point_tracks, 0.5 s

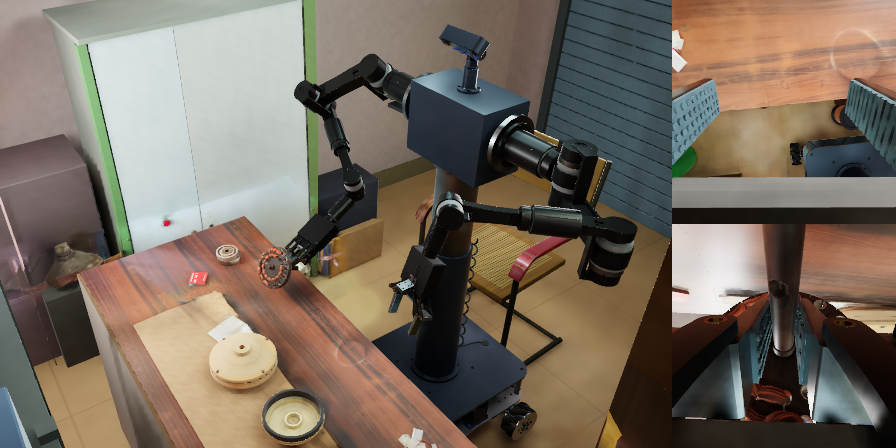R -162 137 2027, -66 69 -28, 69 41 -60, 15. L 169 254 1653, -28 87 41, -47 -50 73, 82. Camera 1332, 0 -83 -56
0: (310.1, 240.7, 2.061)
1: (280.9, 265.0, 2.038)
2: (287.9, 270.0, 2.017)
10: (417.3, 284.1, 1.604)
11: (391.0, 311.0, 1.690)
12: (412.9, 335.3, 1.616)

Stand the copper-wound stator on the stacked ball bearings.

0: (308.5, 238.2, 2.052)
1: (280.5, 263.4, 2.022)
2: (284.5, 266.3, 2.010)
10: (417.3, 284.1, 1.604)
11: (390.9, 310.8, 1.691)
12: (413.0, 335.5, 1.616)
